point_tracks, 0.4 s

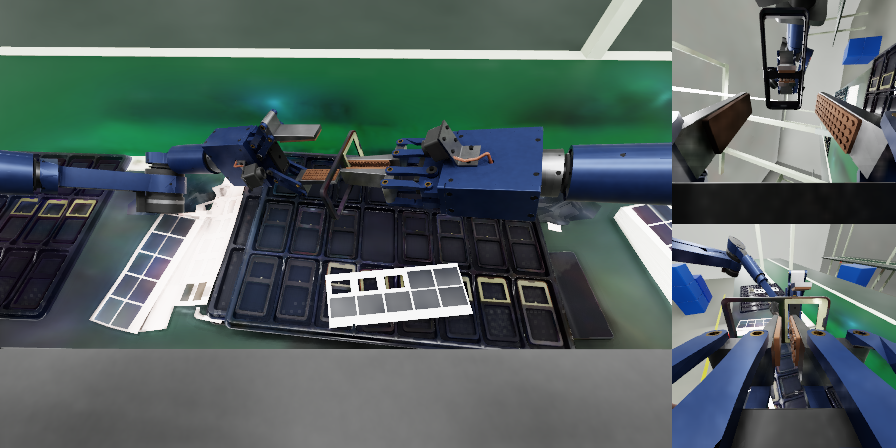R 25 -62 373, -88 -9 47, 35 -79 50, 8. L -14 -87 407, 87 8 -48, 34 61 72, 63. Base. Head 0 57. Camera 533, -1 -55 -84
0: (467.7, 172.3, 0.317)
1: (353.6, 179.7, 0.366)
2: (361.2, 162.7, 0.380)
10: (254.0, 157.6, 0.464)
11: (336.0, 178.9, 0.436)
12: (312.1, 128.7, 0.377)
base: (0.000, 0.000, 0.000)
head: (0.001, 1.000)

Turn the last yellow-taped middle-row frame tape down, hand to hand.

0: (467.7, 172.2, 0.317)
1: (354.1, 178.6, 0.367)
2: (360.8, 163.7, 0.380)
10: (264.3, 159.5, 0.457)
11: (348.8, 182.0, 0.431)
12: (326.2, 130.7, 0.369)
head: (0.000, 0.998)
